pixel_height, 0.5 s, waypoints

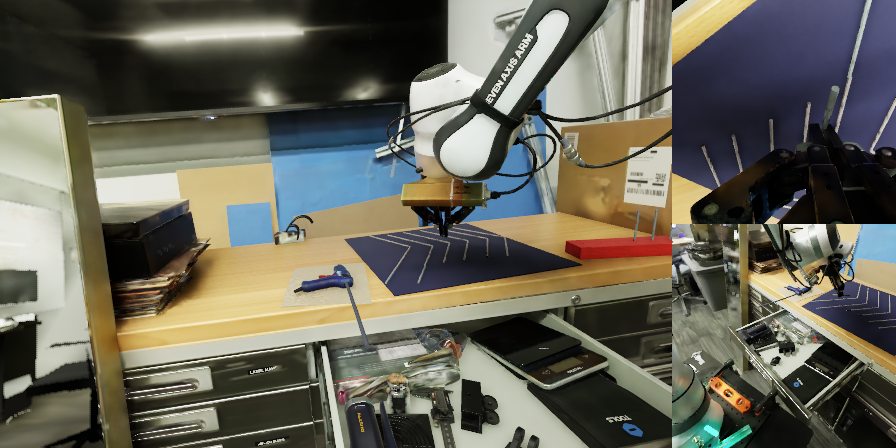R 225 197 703, 18 89 42, -92 0 40, 2. Camera 298, -2 23 97, 100 7 0

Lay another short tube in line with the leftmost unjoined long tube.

R442252050500500500499
